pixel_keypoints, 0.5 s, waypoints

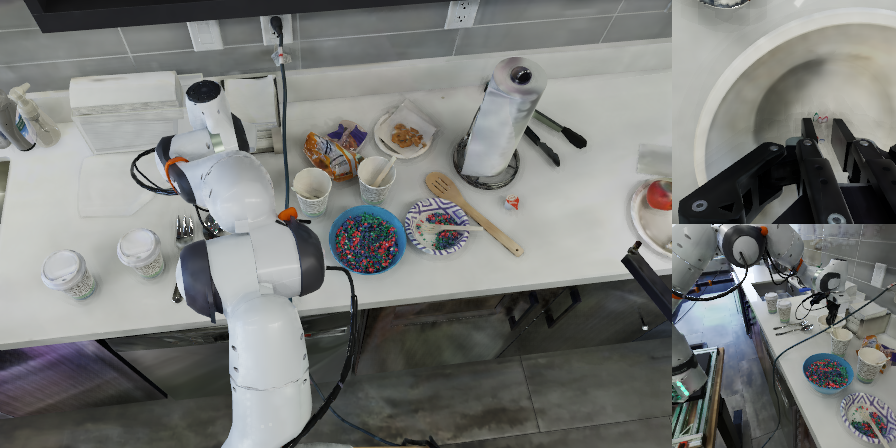R -264 -106 1457, -1 46 89, -71 -63 31, 19. Camera 1268, 1 -46 -89

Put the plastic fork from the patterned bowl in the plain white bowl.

R386395498402447496386424501
